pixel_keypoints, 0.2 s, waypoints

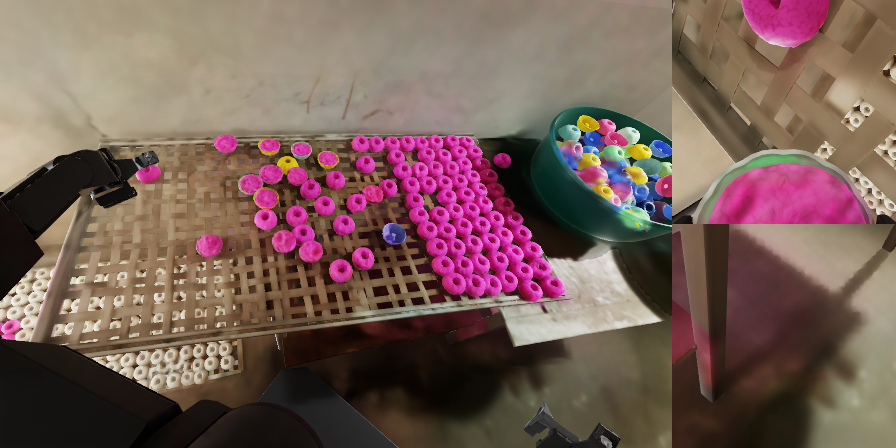R 500 434 637, 54 -22 81, 78 49 -38, 99. L -507 -98 669, -46 -6 89, 41 87 27, 62. Base. Camera 681, 13 -51 -85

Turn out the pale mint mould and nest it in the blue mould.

R736867500701769500761832500 L268425512284459500277410521 B500500500
